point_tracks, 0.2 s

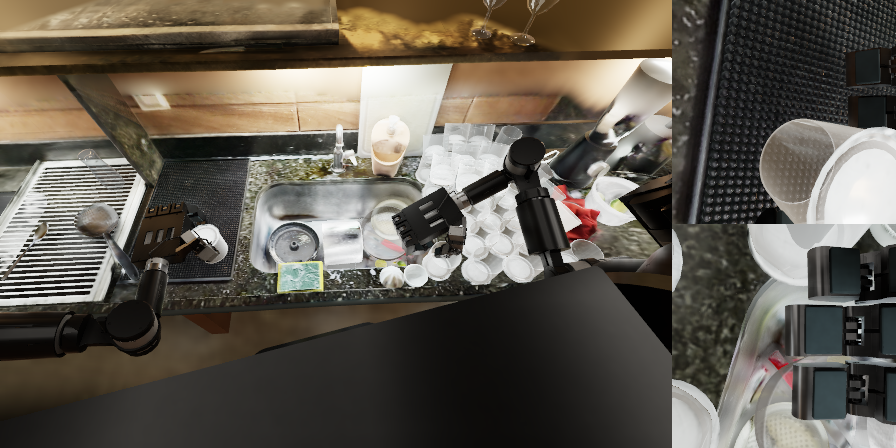R 268 81 821, 42 46 78, 85 9 -52, 0, tips -114 -76 121, -85 -80 106, -55 -88 105, -34 -107 99. L -356 60 796, 16 55 82, -74 -49 47, 56, tips -107 55 138, -132 141 131, -94 144 134, -66 158 127. Base. Head -14 57. Camera 767, 0 -54 -84
0: (422.8, 234.1, 0.727)
1: (427.2, 252.2, 0.826)
2: (434.5, 253.2, 0.816)
3: (-0.114, -0.076, 0.121)
4: (-0.085, -0.080, 0.106)
5: (-0.055, -0.088, 0.105)
6: (-0.034, -0.107, 0.099)
10: (179.3, 221.5, 0.697)
11: (198.7, 238.7, 0.814)
12: (213.3, 253.2, 0.778)
13: (-0.107, 0.055, 0.138)
14: (-0.132, 0.141, 0.131)
15: (-0.094, 0.144, 0.134)
16: (-0.066, 0.158, 0.127)
base: (0.000, 0.000, 0.000)
head: (-0.248, 1.000)

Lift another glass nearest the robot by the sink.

0: (424.0, 230.5, 0.717)
1: (428.3, 249.4, 0.816)
2: (435.7, 250.4, 0.805)
3: (-0.114, -0.075, 0.122)
6: (-0.034, -0.107, 0.098)
10: (179.2, 221.4, 0.697)
11: (198.7, 238.8, 0.813)
12: (213.0, 253.1, 0.778)
15: (-0.093, 0.143, 0.134)
head: (-0.247, 0.998)
